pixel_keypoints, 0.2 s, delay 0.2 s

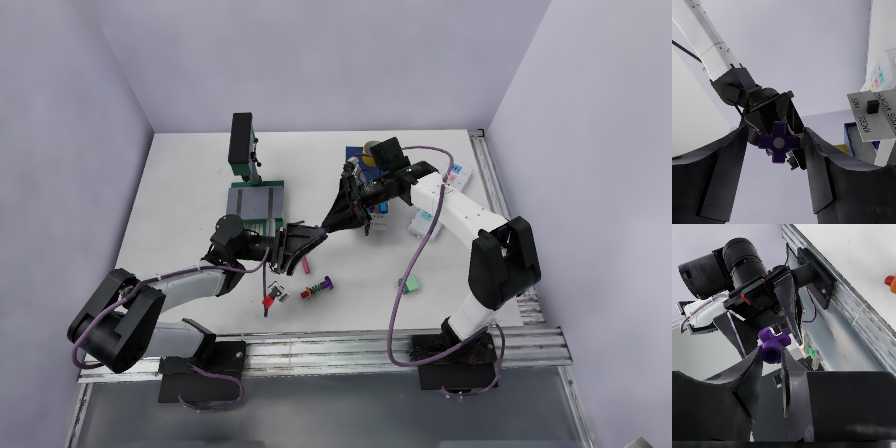R -16 -2 817, -91 36 21, 39 55 74, 18. L -38 30 805, 99 9 -6, 4 25 97, 55. Camera 954, 1 -51 -86

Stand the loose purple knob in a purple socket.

R543469501491495509494503492 L430512503484523509481512502
